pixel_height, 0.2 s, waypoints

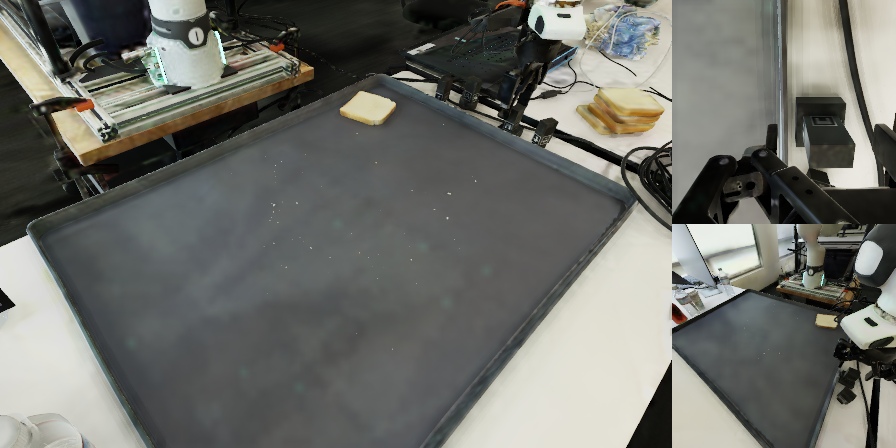R 373 420 744, -1 100 1, 74 0 67, 71. Camera 466, 2 72 70, 100 -3 0

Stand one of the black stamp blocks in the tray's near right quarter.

R515113041499500499499
